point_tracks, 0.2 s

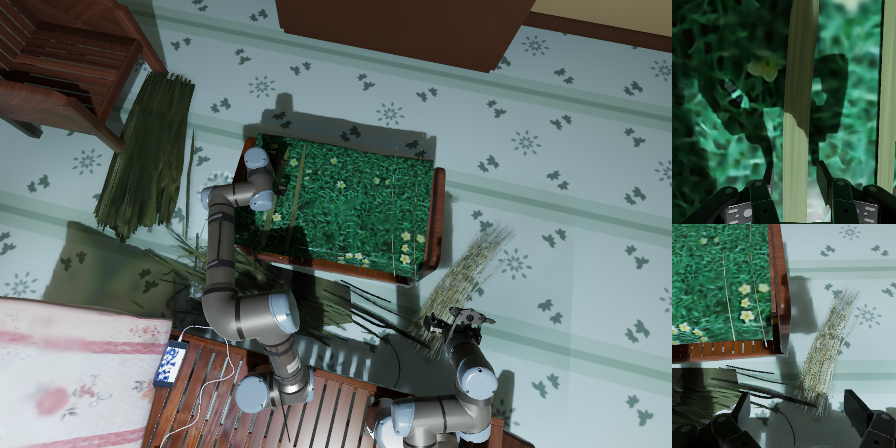R 329 281 1035, 10 -15 98, 97 23 -6, 88. L -253 -115 1397, 0 31 95, 99 14 -5, 45. Camera 1696, 0 -31 -95
0: (456.5, 337.6, 0.917)
1: (428.9, 314.2, 1.038)
2: (464.8, 323.1, 1.032)
10: (267.2, 182.7, 1.283)
11: (280.8, 196.4, 1.396)
12: (265.1, 194.2, 1.399)

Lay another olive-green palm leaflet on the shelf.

10: (267.7, 183.3, 1.288)
11: (281.3, 197.0, 1.401)
12: (265.5, 194.8, 1.404)
